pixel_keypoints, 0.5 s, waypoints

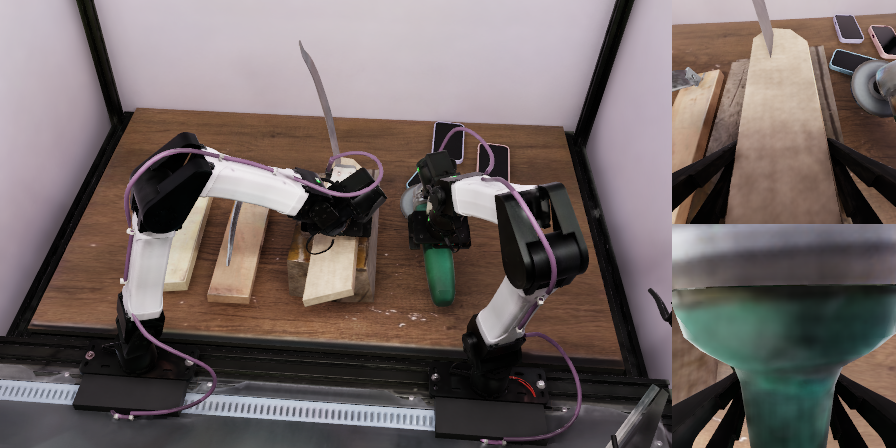R 193 36 1346, -1 35 93, 100 -1 2, 63. L 6 -17 1342, 9 -4 100, 99 9 -8, 81. Camera 1045, 0 -71 -70

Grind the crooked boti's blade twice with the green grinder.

R605517521585548520606548519 L498490500519490501488485499
